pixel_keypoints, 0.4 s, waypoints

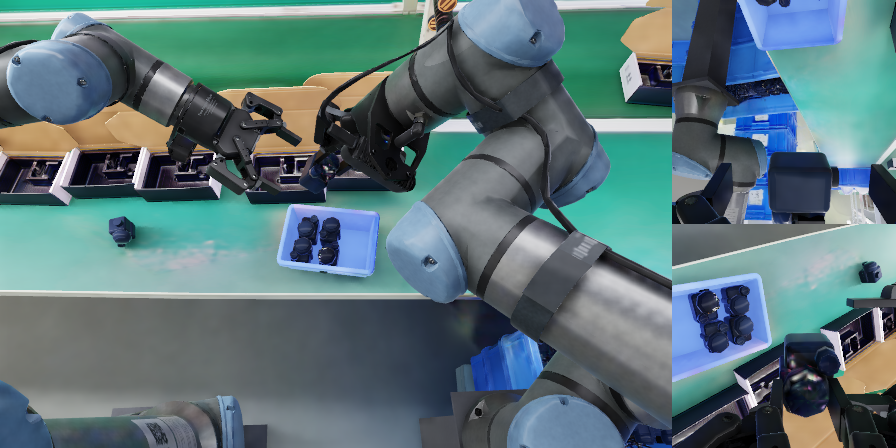R -5 -92 570, -50 24 83, -82 -45 -37, 32. L -70 -87 599, 81 45 37, 28 -86 42, 88. Camera 772, -6 -45 -89

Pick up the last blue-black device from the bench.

R522401723518460684506456717 L381351499465374499442458500
